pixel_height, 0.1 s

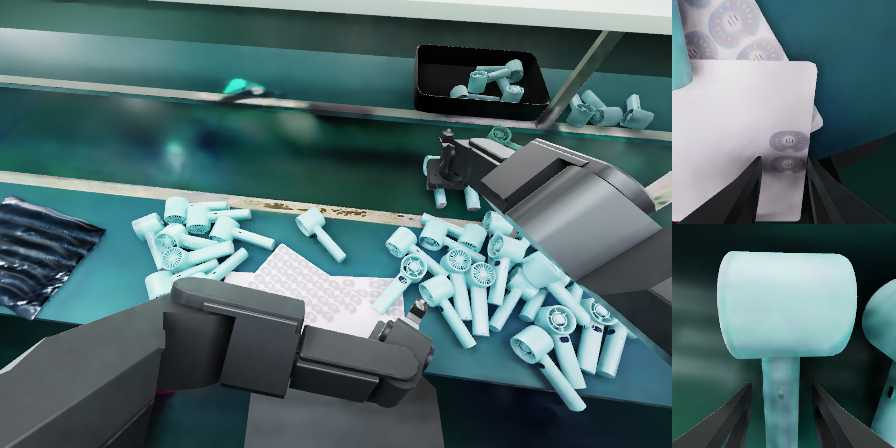R 271 635 485, -1 97 24, 100 1 1, 46. L 103 641 66, 0 100 0, 83 0 -56, 36. Base. Camera 657, 0 87 50, 100 0 0

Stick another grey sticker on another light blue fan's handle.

R439186021500501500501 L387356017501501501494
